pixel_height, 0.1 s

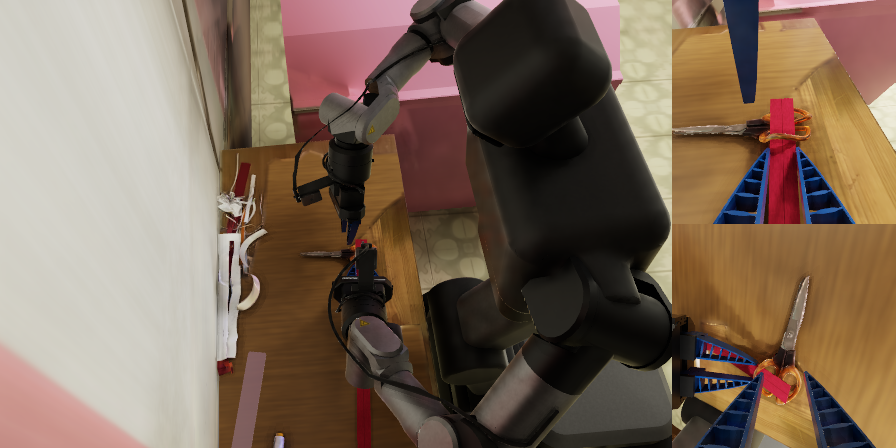R 26 1151 654, -4 92 -40, -24 37 89, 41. L 58 1190 586, 0 50 87, 100 0 0, 25. Camera 1214, 0 86 51, 100 0 0

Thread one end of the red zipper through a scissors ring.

R350228069497485510501 L362269025500500500497
